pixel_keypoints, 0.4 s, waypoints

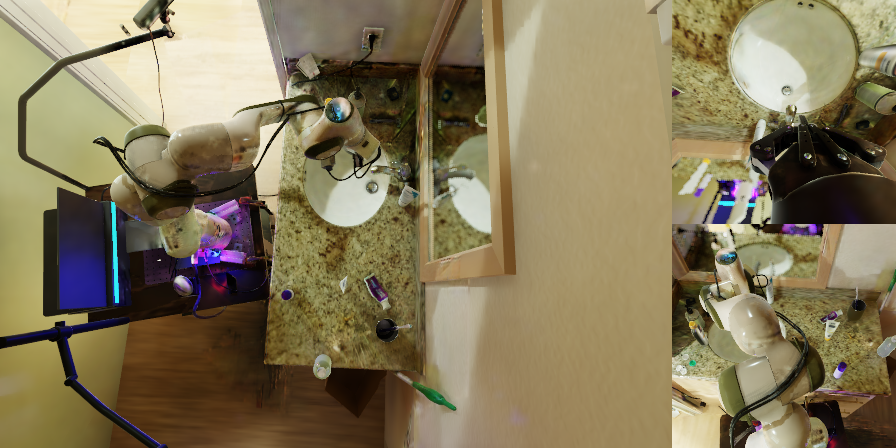R 83 -232 1163, 22 14 97, -7 -99 16, 0. Camera 1311, 0 -19 -98

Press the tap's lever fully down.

R543381528553404519553400518
